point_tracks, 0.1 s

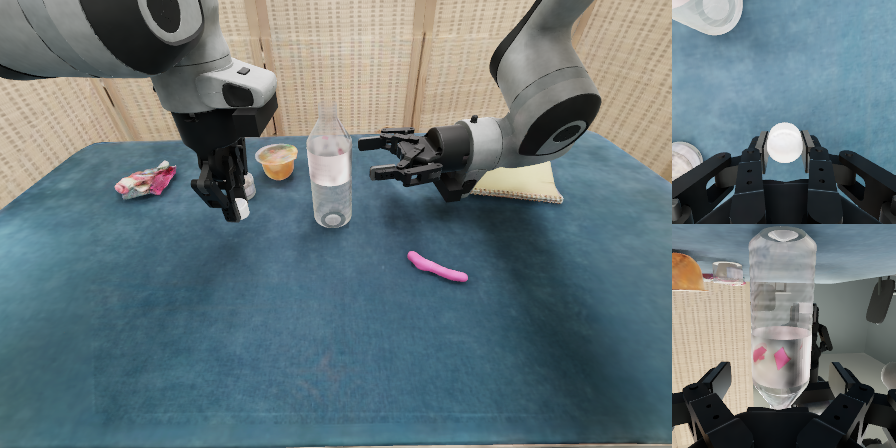R 52 -108 490, -99 12 -7, 14 67 -73, 85. L -154 -31 459, 3 75 66, -9 66 -74, 29. Camera 375, -3 -74 -67
0: (438.8, 150.1, 0.498)
1: (361.3, 142.7, 0.528)
2: (375.2, 175.6, 0.451)
10: (211.3, 128.5, 0.380)
11: (229.6, 213.9, 0.441)
12: (240.3, 194.4, 0.477)

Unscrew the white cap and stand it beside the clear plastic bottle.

0: (444.3, 149.6, 0.499)
1: (366.6, 142.3, 0.528)
2: (381.6, 175.0, 0.452)
10: (217.6, 143.9, 0.394)
11: (237.7, 218.4, 0.466)
12: (241.9, 210.3, 0.481)
